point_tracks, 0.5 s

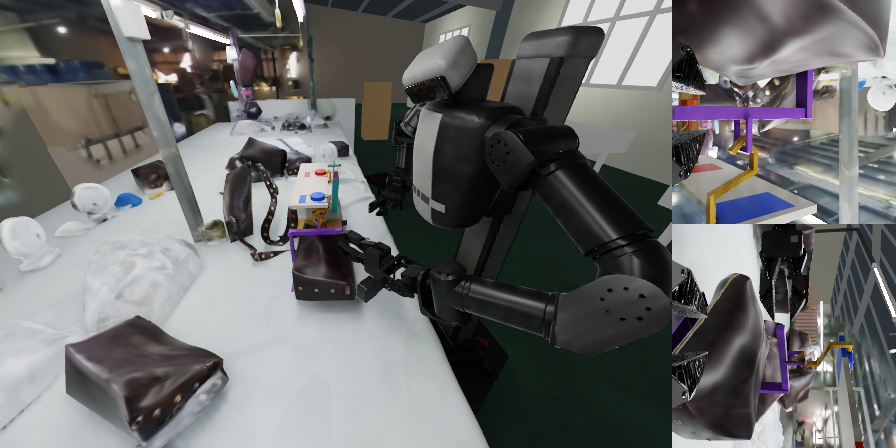R 150 -46 1004, -60 42 -68, -80 -31 52, 27. L 15 48 780, -71 -36 60, -1 -85 -52, 28. Camera 662, -1 -86 -52
0: (388.0, 201.5, 1.085)
1: (379.1, 214.1, 0.992)
2: (368.8, 210.7, 1.016)
10: (372.2, 256.6, 0.708)
11: (341.0, 233.0, 0.767)
12: (341.0, 245.9, 0.792)

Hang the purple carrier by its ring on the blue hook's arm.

0: (388.0, 201.5, 1.085)
1: (379.2, 214.1, 0.992)
2: (368.6, 210.6, 1.017)
10: (374.9, 257.7, 0.703)
11: (343.2, 234.0, 0.762)
12: (343.2, 246.8, 0.787)
